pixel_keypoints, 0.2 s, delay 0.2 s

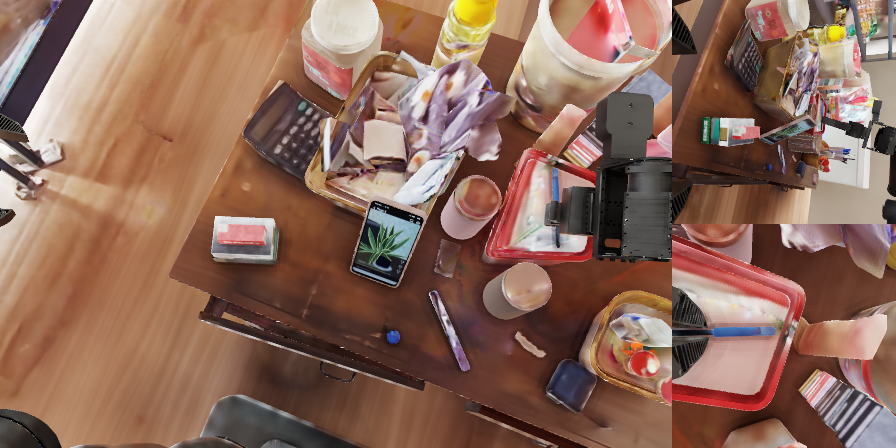R 304 -10 760, 2 2 100, 100 8 -2, 7. L -372 -58 689, 94 11 32, -2 96 -28, 94. Camera 851, 0 -28 -96

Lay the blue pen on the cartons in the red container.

R762484502707487502738490501 L113408500
